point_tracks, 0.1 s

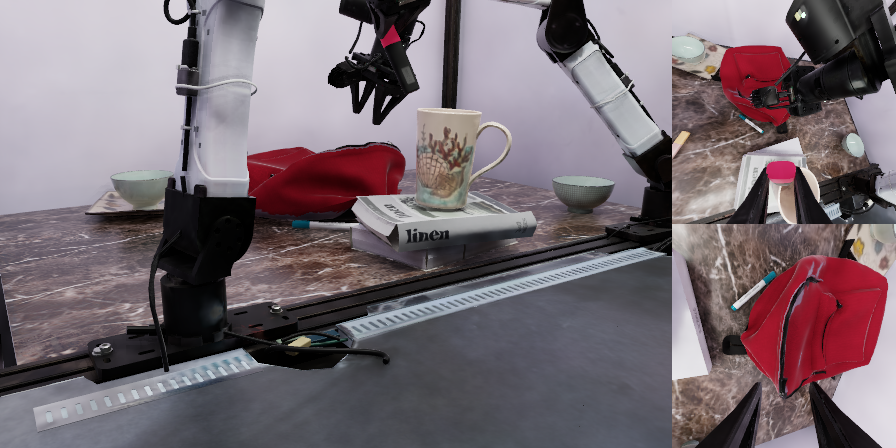R 57 -199 1060, -29 86 41, -64 -50 59, 50. L 75 -283 857, -9 47 88, 88 -38 29, 25. Camera 269, -1 -97 -25
0: (390.4, 45.4, 1.010)
1: (381.6, 119.8, 1.039)
2: (355.4, 104.6, 1.080)
10: (404.1, -45.8, 0.752)
11: (401.8, 22.2, 0.864)
12: (375.0, 31.2, 0.850)

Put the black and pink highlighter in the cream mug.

0: (390.4, 45.5, 1.010)
1: (381.7, 119.9, 1.039)
2: (355.3, 104.7, 1.081)
10: (431.9, -54.7, 0.734)
11: (421.8, 10.7, 0.849)
12: (395.8, 16.6, 0.839)
